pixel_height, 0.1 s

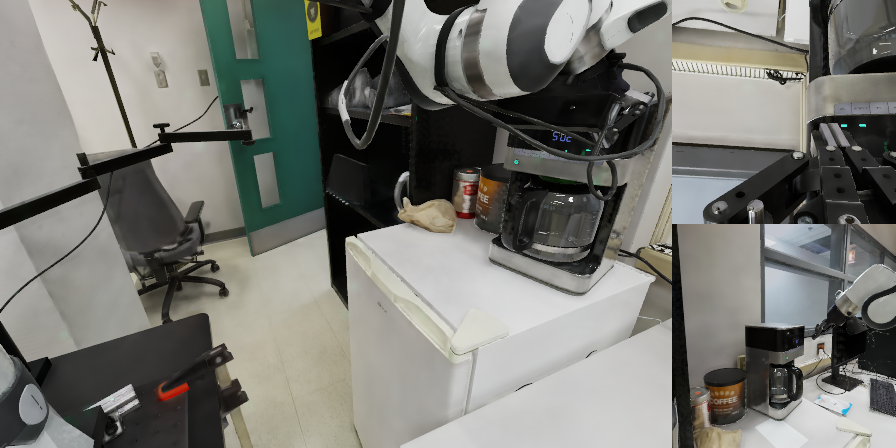R 400 102 487, 65 70 30, -45 4 89, 2. Camera 417, -3 41 91, 100 6 0

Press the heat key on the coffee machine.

R596116349497498502541
